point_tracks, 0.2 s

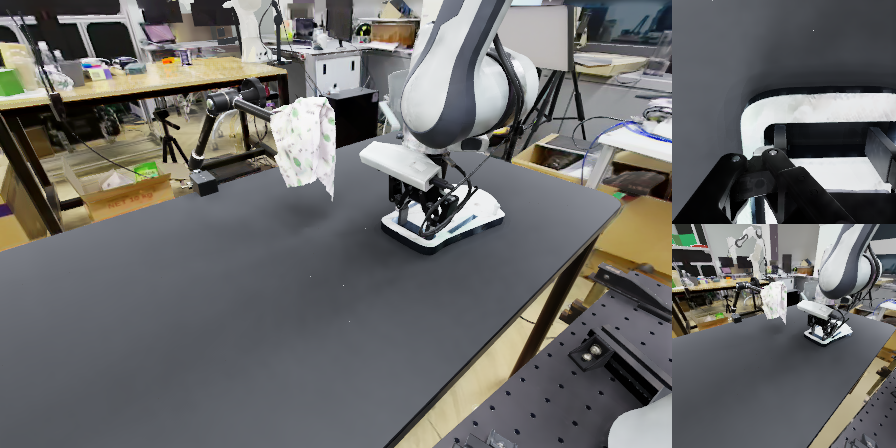R 154 9 643, 1 83 56, -62 -43 65, 62. Camera 384, -1 -83 -55
0: (423.7, 171.9, 0.576)
1: (432.3, 238.3, 0.616)
2: (399.5, 219.5, 0.670)

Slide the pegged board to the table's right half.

0: (444.5, 165.1, 0.600)
1: (451.4, 229.6, 0.640)
2: (418.2, 211.8, 0.694)
